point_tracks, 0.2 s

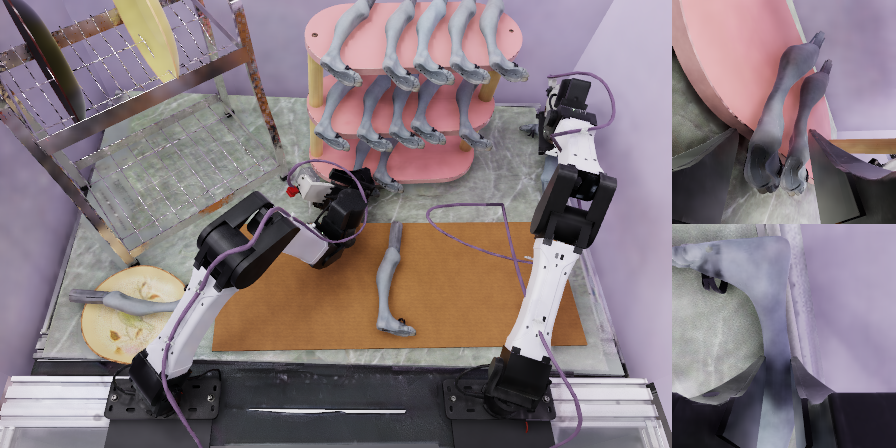R 528 -180 1194, 30 -6 95, 95 1 -30, 21. L 50 -100 1112, 4 -73 68, 41 -61 -68, 59. Camera 944, 3 -52 -86
0: (557.9, 146.1, 1.080)
1: (542.3, 151.0, 1.200)
2: (560.4, 150.4, 1.188)
10: (357.7, 218.6, 1.031)
11: (365.8, 168.5, 1.085)
12: (350.5, 191.7, 1.139)

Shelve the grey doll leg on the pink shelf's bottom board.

0: (557.0, 147.2, 1.080)
1: (545.9, 152.5, 1.198)
2: (554.7, 152.2, 1.192)
10: (357.2, 218.5, 1.025)
11: (365.0, 168.9, 1.083)
12: (349.0, 193.0, 1.136)
